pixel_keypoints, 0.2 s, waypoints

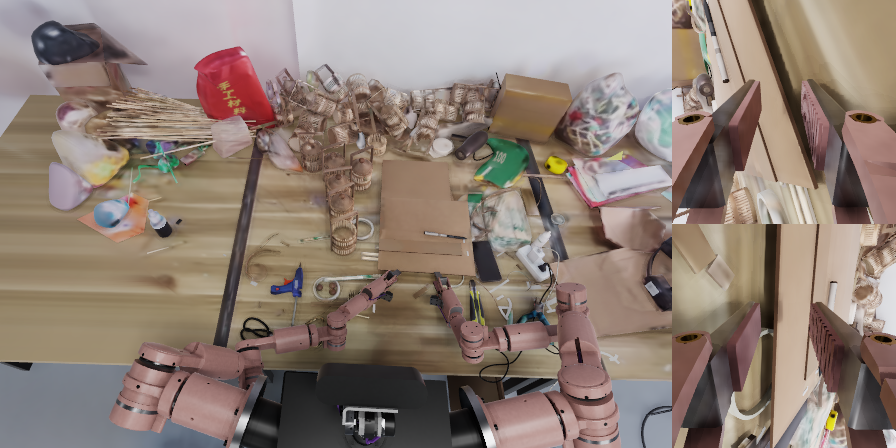R 346 190 1330, -6 -48 88, -4 -88 -48, 31. L 205 182 1352, 62 -27 74, -32 77 55, 25. Camera 1267, -1 -55 -84

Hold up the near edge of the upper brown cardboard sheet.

R611617500600590498601576502 L542595508558580505562569510
